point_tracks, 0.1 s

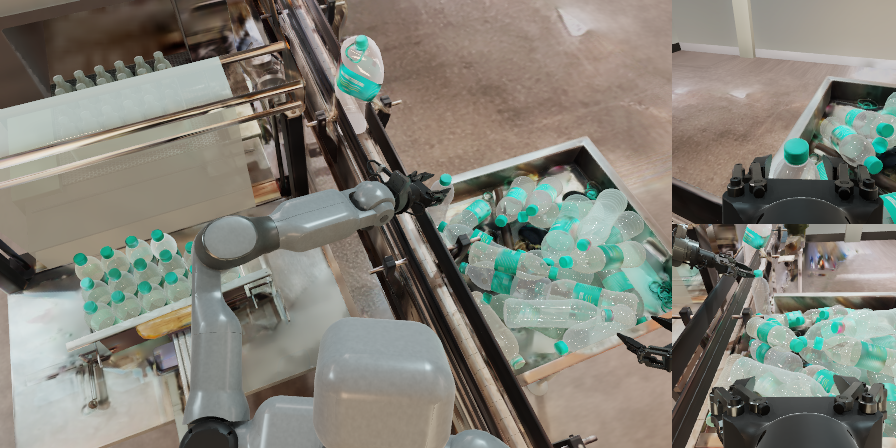R 603 206 1039, -35 -31 89, 91 -34 24, 89. L 270 -107 1347, 67 -25 70, 66 64 -40, 60. Camera 1296, 0 -53 -85
0: (694.4, 358.7, 0.933)
1: (615.6, 337.2, 1.026)
2: (657.6, 316.2, 1.053)
10: (414.0, 192.6, 1.263)
11: (451.4, 192.3, 1.331)
12: (428.8, 173.7, 1.363)

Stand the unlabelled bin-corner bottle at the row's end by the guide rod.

10: (415.0, 191.8, 1.269)
11: (452.5, 191.5, 1.337)
12: (429.7, 173.0, 1.369)
